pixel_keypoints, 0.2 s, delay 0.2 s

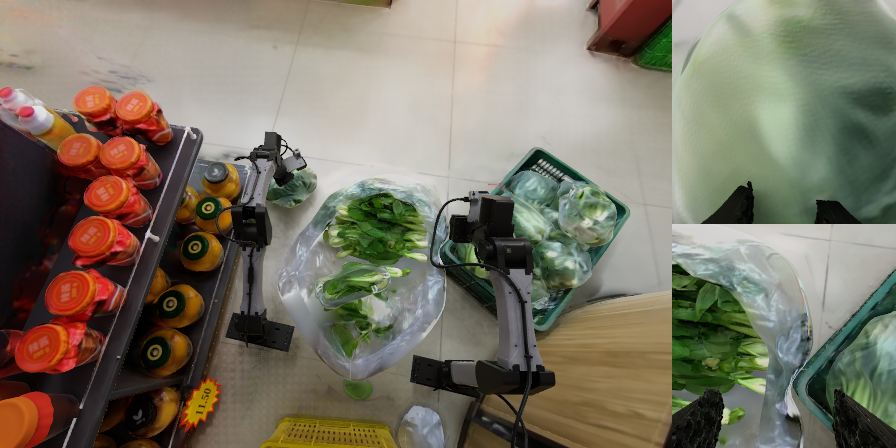R 344 -5 871, 3 -25 97, 100 3 -2, 56. L -188 -182 1237, 18 11 98, 50 84 -19, 24. Camera 1213, -1 -35 -94

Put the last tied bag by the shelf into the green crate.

R643515505609497504640498504 L439406455454423461449412458
